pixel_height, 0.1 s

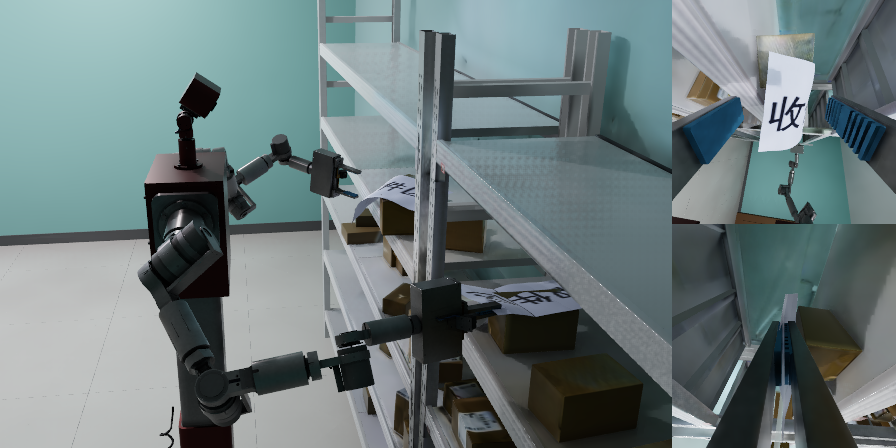R 300 638 1273, 92 0 38, 5 99 -12, 2. L 61 698 2289, 79 12 -60, 10 -99 -7, 74. Base. Head 0 34. Camera 768, 0 34 94, 100 0 0

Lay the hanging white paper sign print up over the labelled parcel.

R494316117510500504498 L355184070500500500500 B500500500 E500499
